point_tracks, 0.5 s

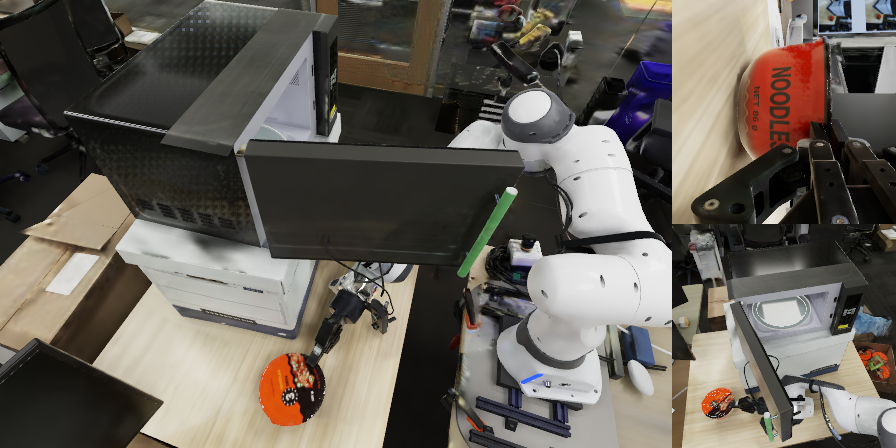R -50 299 765, -54 73 -41, -9 -54 -84, 8. Camera 863, 0 -61 -79
0: (342.5, 314.4, 0.814)
1: (314.0, 361.5, 0.776)
2: (312.2, 358.9, 0.753)

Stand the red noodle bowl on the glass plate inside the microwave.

0: (340.0, 311.0, 0.785)
1: (309.0, 358.8, 0.740)
2: (307.8, 355.2, 0.717)
